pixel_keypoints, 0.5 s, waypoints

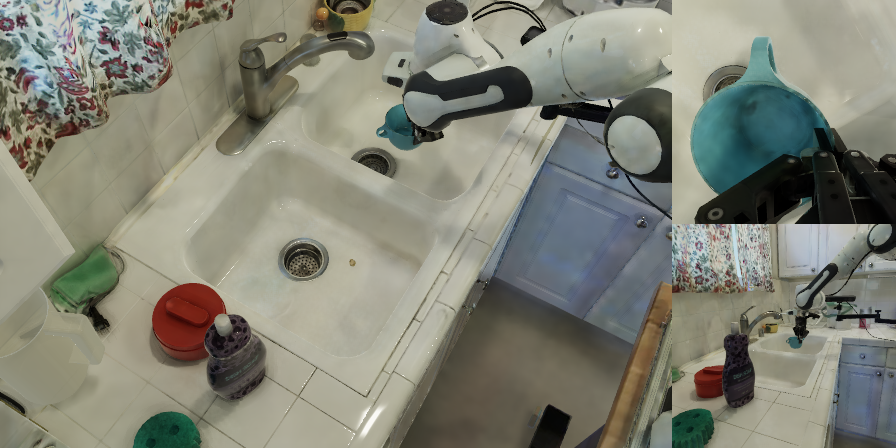R 172 -180 1304, -2 48 88, 41 81 -43, 5. Camera 1007, 0 -55 -83

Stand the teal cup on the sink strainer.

R569381606560423596565431599
